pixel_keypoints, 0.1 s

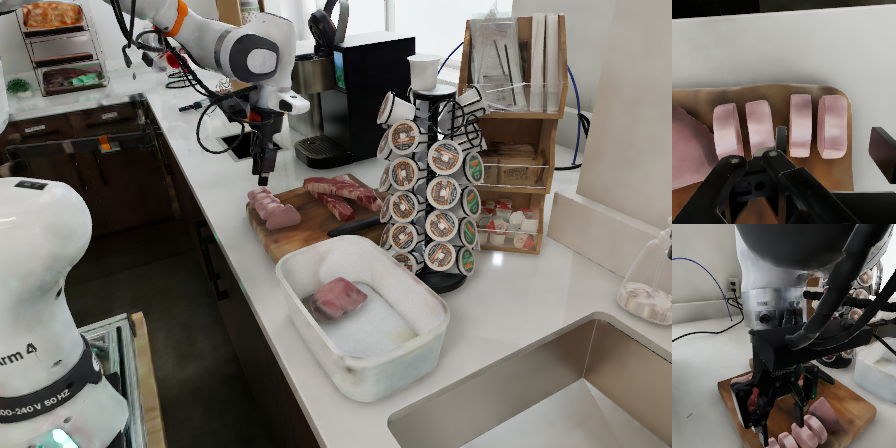R -178 -108 1038, -19 88 44, -36 -47 80, 62. Camera 512, -8 -86 -50

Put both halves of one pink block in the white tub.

R430356506427442500419421507
